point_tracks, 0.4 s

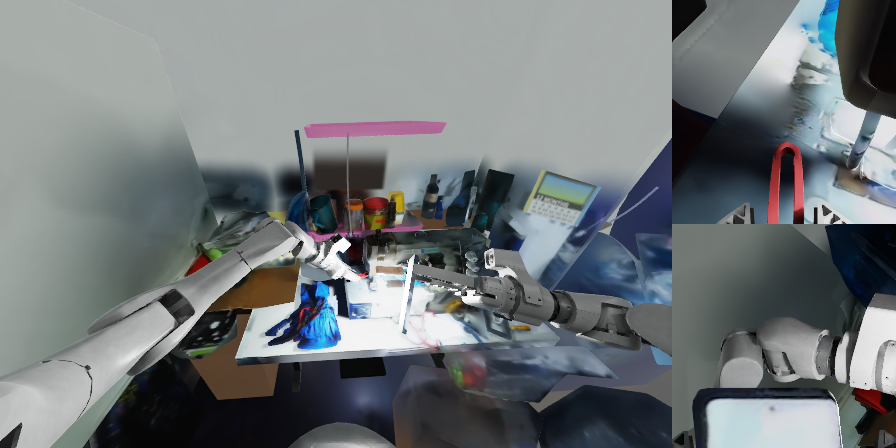R 182 114 449, -95 -19 26, 18 37 91, 90. L 73 199 750, 61 48 63, 45 44 -78, 30. Base. Camera 659, 0 -87 -49
0: (473.2, 287.1, 0.418)
1: (419.8, 269.5, 0.398)
2: (410.5, 276.0, 0.499)
10: (335.8, 264.5, 0.675)
11: (358.3, 279.6, 0.731)
12: (351.4, 271.2, 0.770)
base: (0.000, 0.000, 0.000)

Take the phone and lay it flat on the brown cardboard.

0: (469.6, 283.8, 0.416)
1: (415.8, 268.0, 0.401)
2: (407.4, 273.2, 0.484)
10: (323.2, 260.3, 0.623)
11: (353.9, 280.6, 0.651)
12: (342.0, 266.7, 0.726)
